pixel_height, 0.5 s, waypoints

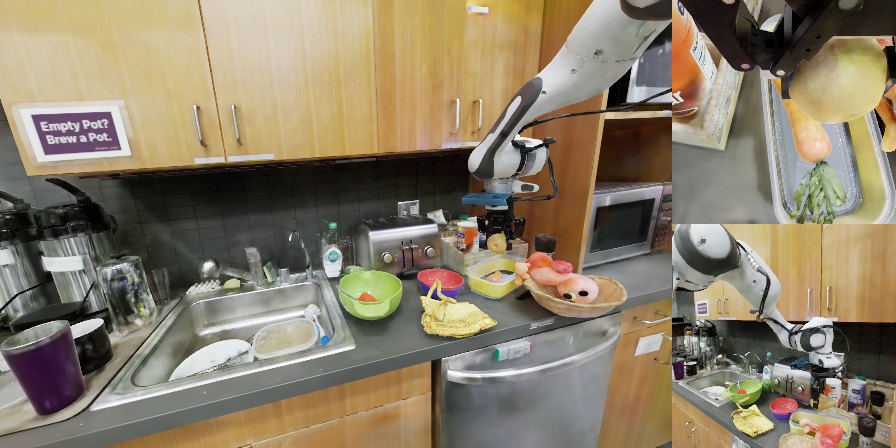R 514 268 721, -1 100 -5, 37 -4 -93, 58. Camera 409, -2 21 98, 100 8 0

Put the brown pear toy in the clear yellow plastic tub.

R506242151496499495461
